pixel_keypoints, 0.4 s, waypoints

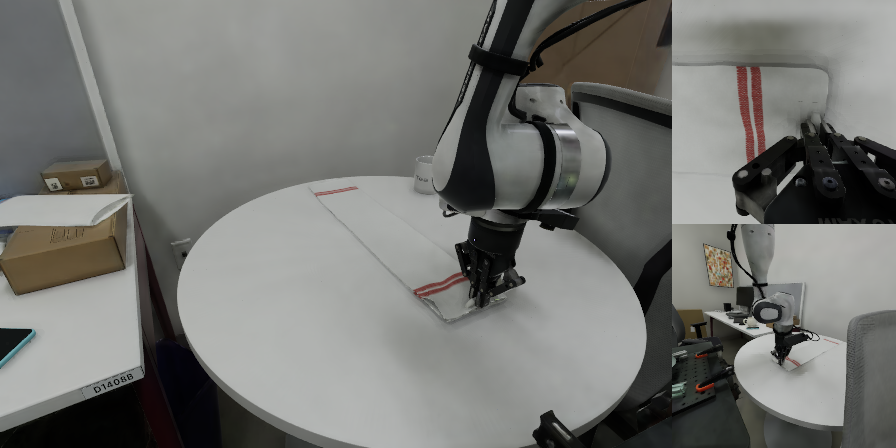R 243 129 604, 0 88 47, 41 43 -80, 9. Camera 421, -1 -88 -47

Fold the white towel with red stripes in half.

R678426373656533379666542387
